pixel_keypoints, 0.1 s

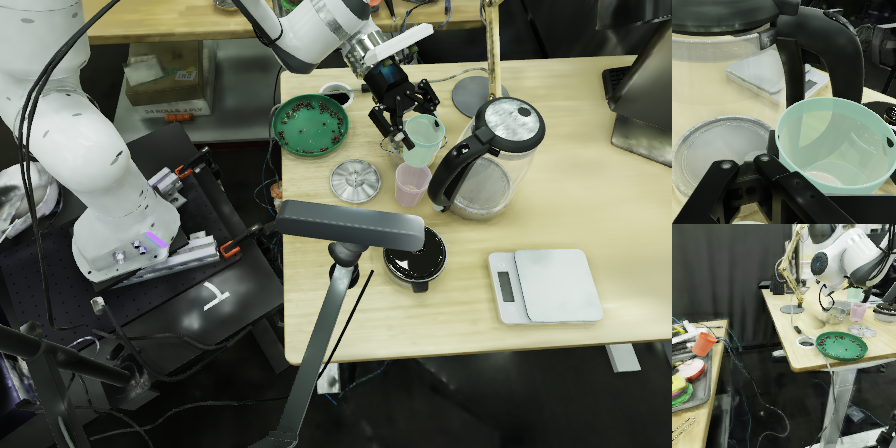R 174 -168 835, 56 83 -2, -78 52 -34, 73. Camera 836, 1 -45 -89

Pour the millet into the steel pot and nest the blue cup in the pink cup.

R551314484596380479577400496
